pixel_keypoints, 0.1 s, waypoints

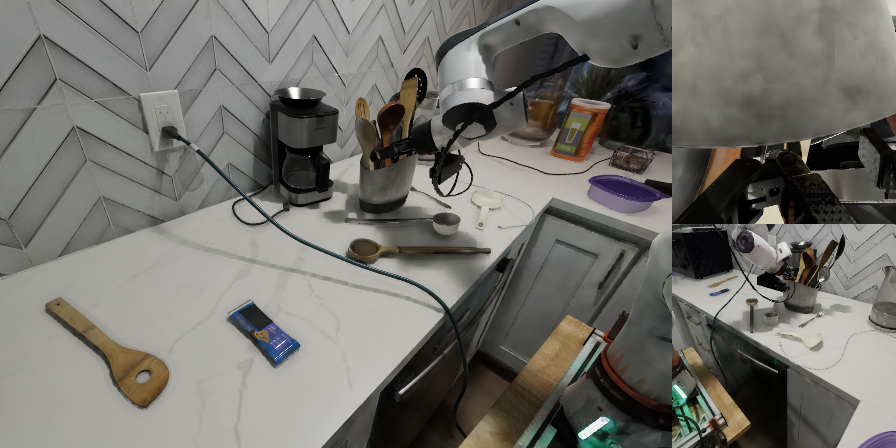R 112 -178 857, -71 14 69, -61 35 -71, 39. Camera 468, 6 -84 -54

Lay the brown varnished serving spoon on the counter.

R584377500550394503536401497
